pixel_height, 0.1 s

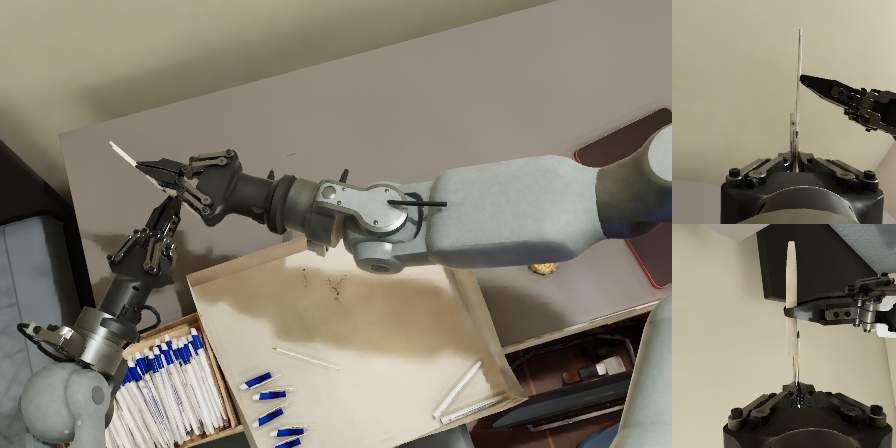R -233 953 332, -94 13 30, -32 -10 -94, 4. L -206 1028 316, 38 5 93, 81 -50 -30, 9. Camera 1248, 0 96 26, 100 0 0

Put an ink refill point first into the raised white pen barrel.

R150171280499500499496 L174197222501500500491
